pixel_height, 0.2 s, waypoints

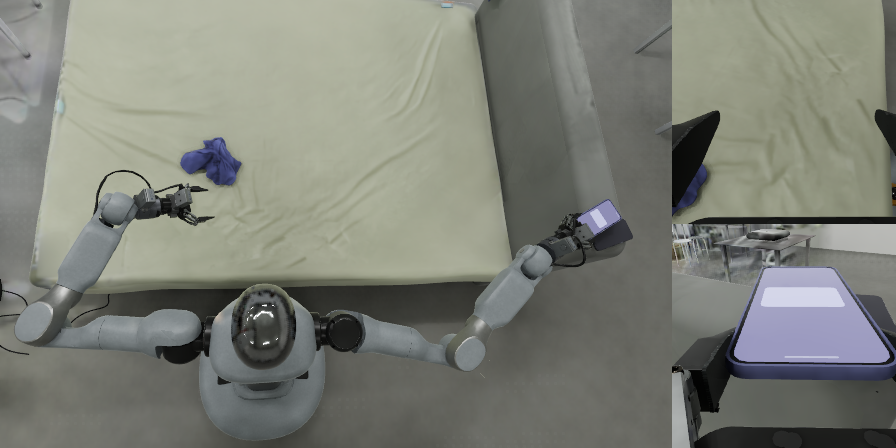R 1049 1155 358, 86 17 47, 48 1 -88, 83. L -193 1366 431, 83 50 25, 29 -1 -96, 98. Camera 1723, 16 95 26, 99 -17 0

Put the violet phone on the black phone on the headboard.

R599233554499513499478 L211204357500500500501
